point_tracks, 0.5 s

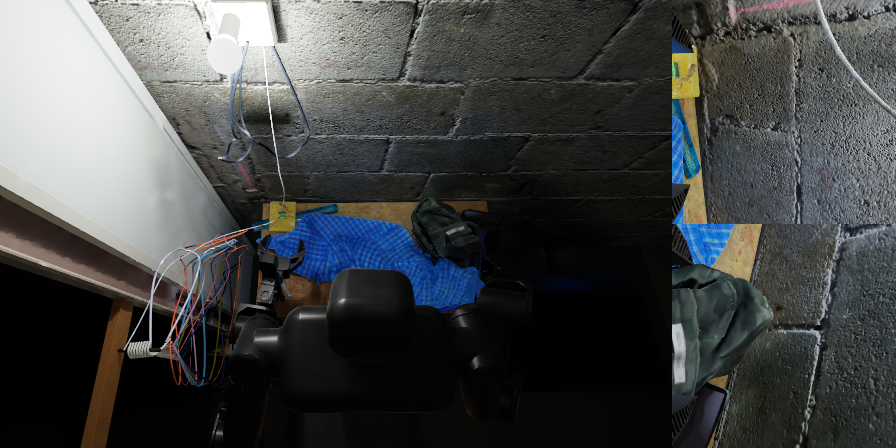R 392 22 1165, -22 -53 82, 96 -26 9, 94. L -159 37 1174, 16 -78 60, 99 14 -8, 94. Camera 1306, -1 -37 -93
0: (479.1, 253.1, 1.066)
1: (441.9, 235.6, 1.159)
2: (475.2, 226.1, 1.170)
10: (277.1, 267.2, 1.102)
11: (304.1, 238.0, 1.170)
12: (269.5, 232.8, 1.178)

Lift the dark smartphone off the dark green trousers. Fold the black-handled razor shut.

0: (485.1, 245.1, 1.064)
1: (447.8, 233.8, 1.165)
2: (477.1, 221.0, 1.172)
10: (277.5, 271.5, 1.104)
11: (303.5, 242.3, 1.176)
12: (268.9, 238.2, 1.184)
